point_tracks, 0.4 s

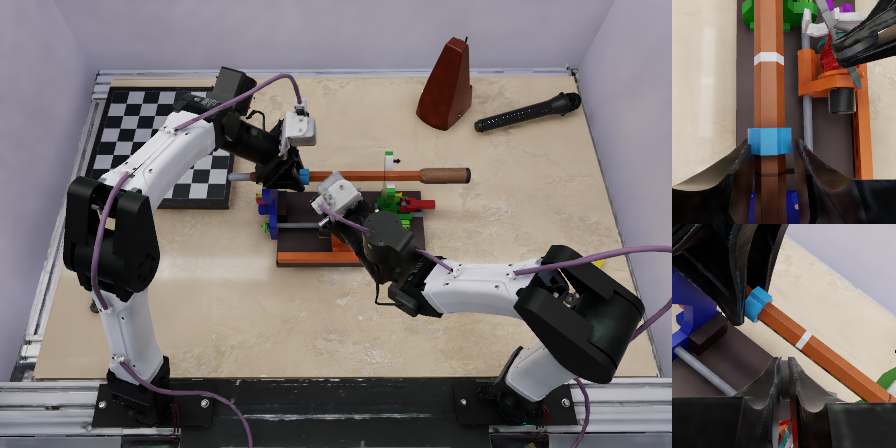R -2 -53 926, -50 -71 50, 78 -62 -8, 6. L -64 -85 976, 81 29 51, 1 87 -50, 27. Camera 957, -1 -48 -88
0: (372.2, 244.0, 0.866)
1: (328.8, 198.0, 0.927)
2: (340.5, 188.8, 0.925)
10: (241.0, 153.5, 0.915)
11: (300.4, 187.7, 0.964)
12: (301.1, 166.2, 0.988)

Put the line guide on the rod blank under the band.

0: (352.4, 229.9, 0.861)
1: (330.4, 167.2, 0.907)
2: (341.9, 164.3, 0.907)
10: (239.7, 152.7, 0.916)
11: (299.1, 184.4, 0.968)
12: (299.7, 168.2, 0.986)
